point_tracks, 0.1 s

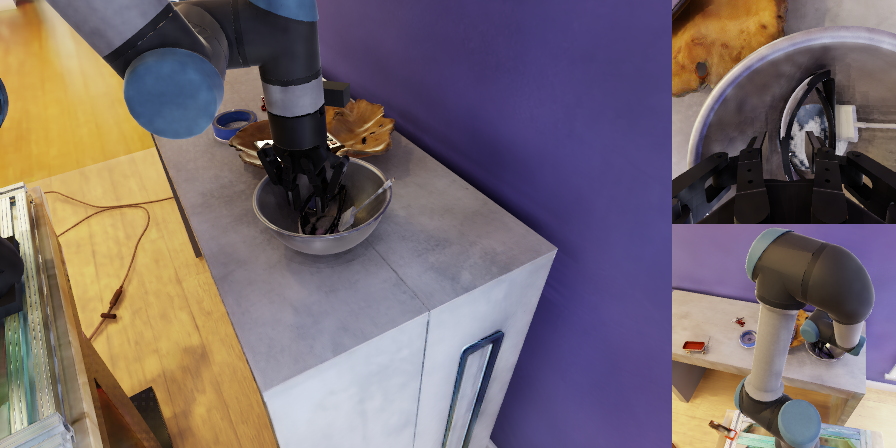R -42 -35 660, 6 76 64, 92 20 -33, 34. Camera 440, -6 -77 -64
0: (298.6, 128.6, 0.583)
1: (291.8, 197.4, 0.669)
2: (324.3, 204.0, 0.651)

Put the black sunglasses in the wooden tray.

0: (298.3, 130.2, 0.586)
1: (299.3, 200.3, 0.667)
2: (314.9, 203.5, 0.659)
